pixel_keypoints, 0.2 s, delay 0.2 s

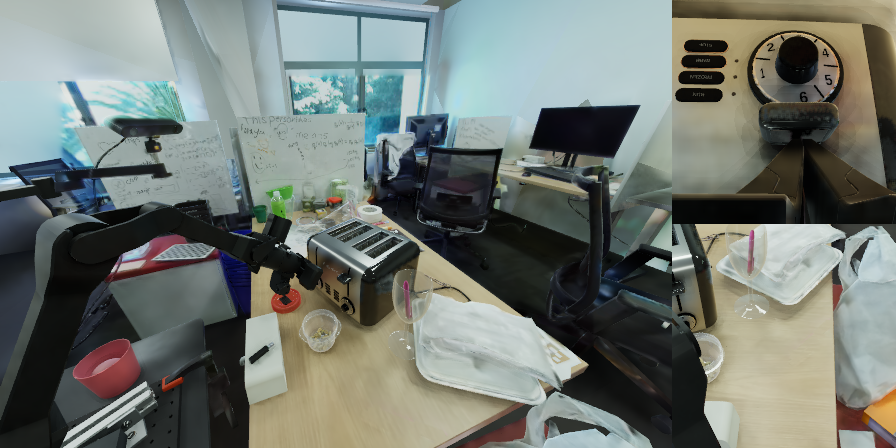R -74 141 678, 56 36 74, -68 -30 66, 0. Camera 523, -4 -90 -44

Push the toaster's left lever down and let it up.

R446543481477561482473557483
